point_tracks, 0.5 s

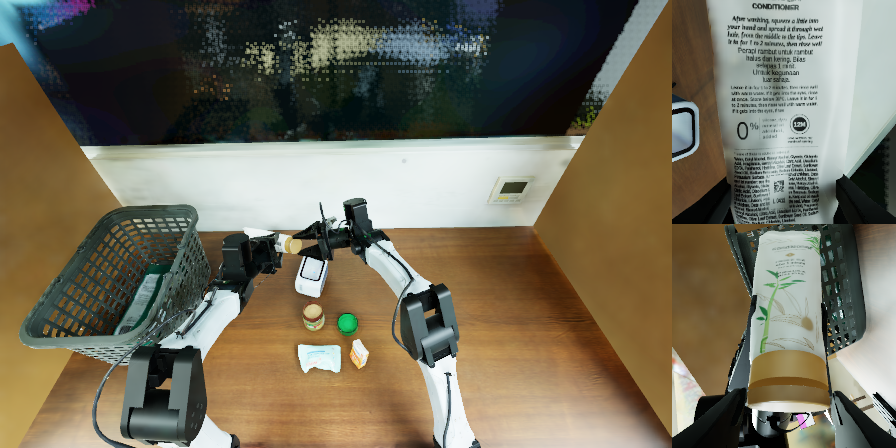R -103 58 821, -98 15 12, 19 87 46, 45. L -170 55 855, 34 -40 85, -14 -92 -38, 50. Camera 894, -2 -69 -73
0: (341.3, 238.5, 0.806)
1: (296.5, 235.0, 0.806)
2: (302.3, 254.3, 0.836)
10: (254.3, 263.8, 0.753)
11: (275.5, 231.9, 0.842)
12: (280.6, 253.1, 0.868)

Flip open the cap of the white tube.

0: (334.5, 254.5, 0.741)
1: (295.9, 239.2, 0.794)
2: (300.7, 255.7, 0.818)
10: (253.7, 264.0, 0.752)
11: (274.8, 233.5, 0.843)
12: (279.4, 251.3, 0.865)
